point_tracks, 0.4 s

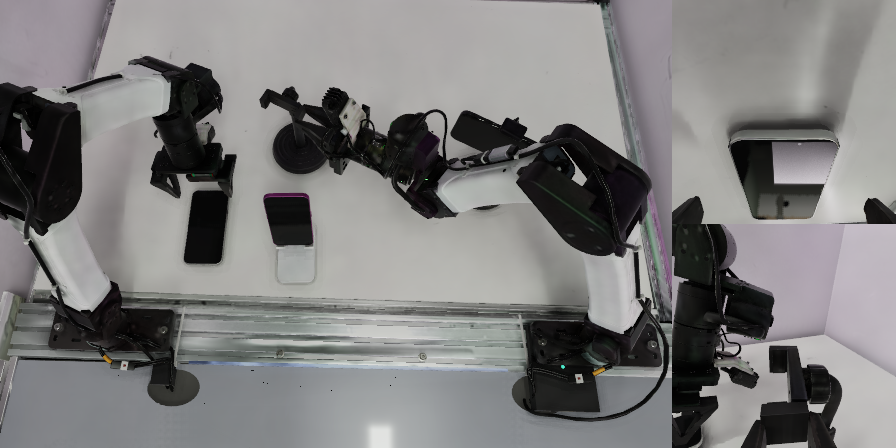R -48 -168 819, -88 -43 17, 47 -84 26, 23. L -242 -60 925, 6 60 80, 100 0 -7, 94. Camera 886, -1 -37 -93
0: (373.2, 150.2, 0.798)
1: (299.8, 130.4, 0.813)
2: (312.9, 109.1, 0.825)
10: (183.1, 143.1, 0.830)
11: (233.7, 190.9, 0.921)
12: (172.2, 191.2, 0.930)

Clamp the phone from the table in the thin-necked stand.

0: (373.2, 150.3, 0.798)
1: (301.4, 127.8, 0.815)
2: (311.3, 111.7, 0.824)
10: (188.8, 154.9, 0.852)
11: (237.3, 200.6, 0.944)
12: (177.0, 200.6, 0.951)
